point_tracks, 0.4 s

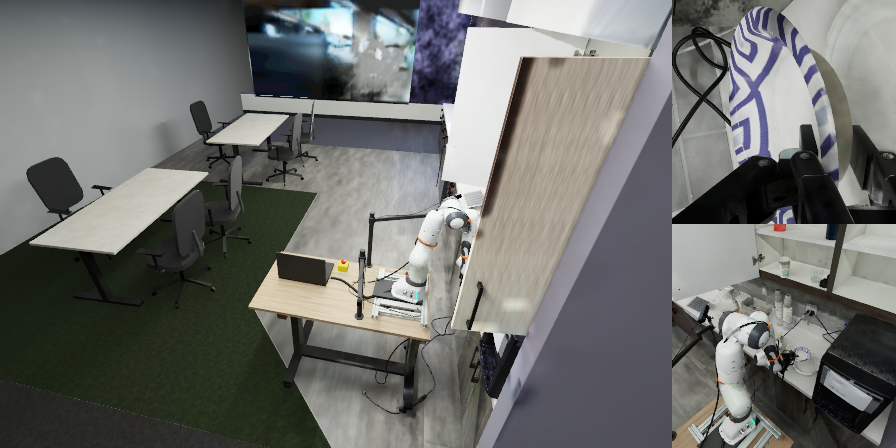R 1027 436 2070, 73 65 -21, -34 62 71, 25. Camera 1646, 0 -84 -54
0: (488.1, 282.1, 2.095)
1: (506.9, 293.8, 2.054)
2: (501.8, 297.2, 2.086)

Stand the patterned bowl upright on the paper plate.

0: (498.0, 294.4, 2.117)
1: (515.3, 308.0, 2.081)
2: (509.6, 310.5, 2.114)
